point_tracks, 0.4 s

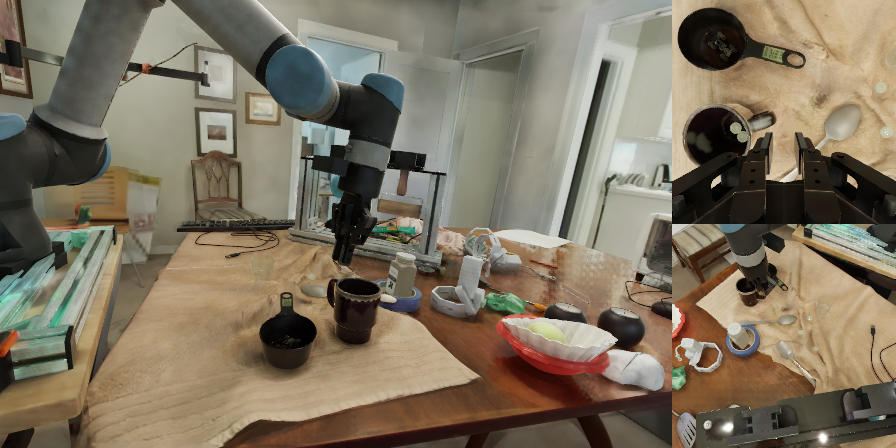R 12 51 593, -23 96 13, -40 -22 89, 21. Camera 302, 9 -97 -22
0: (359.2, 186.9, 0.578)
1: (347.8, 255.9, 0.575)
2: (338.2, 249.1, 0.612)

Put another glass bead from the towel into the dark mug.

0: (344.8, 199.3, 0.718)
1: (325.1, 251.7, 0.695)
2: (315.3, 246.3, 0.728)
